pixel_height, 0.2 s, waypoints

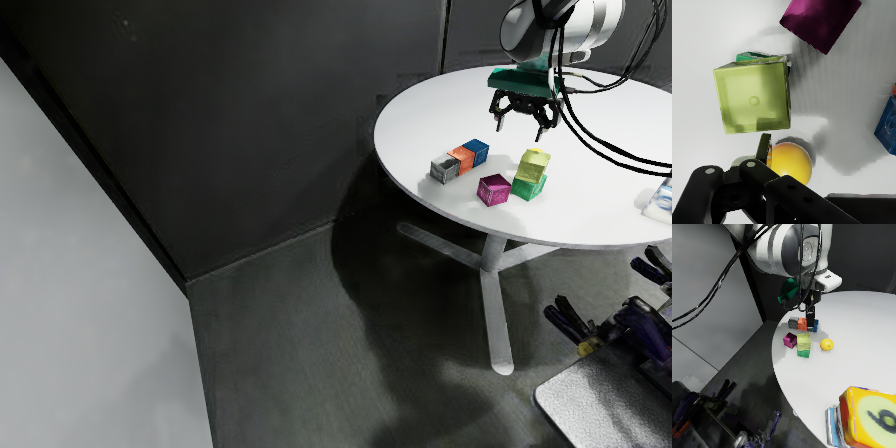R 390 481 741, 1 100 -2, -73 2 68, 88. Camera 614, -8 70 71, 99 11 0

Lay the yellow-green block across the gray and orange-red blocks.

R528144129502491501500
